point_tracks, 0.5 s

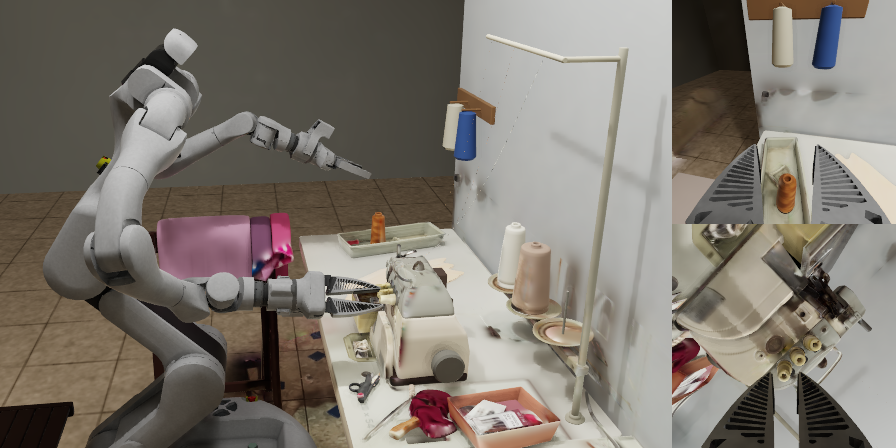R 84 165 1640, 99 4 17, -3 -90 43, 32. L 80 -165 2297, 86 31 41, 31 32 -90, 73. Camera 904, 0 -94 -34
0: (320.5, 296.4, 1.620)
1: (374.4, 309.0, 1.629)
2: (373.2, 287.0, 1.651)
10: (328.5, 157.5, 2.248)
11: (366.8, 174.9, 2.255)
12: (356.7, 167.2, 2.338)

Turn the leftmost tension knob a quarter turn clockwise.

0: (310.4, 291.1, 1.648)
1: (363.3, 303.7, 1.657)
2: (362.3, 281.9, 1.679)
10: (328.5, 157.4, 2.248)
11: (366.9, 174.9, 2.254)
12: (356.6, 167.1, 2.339)
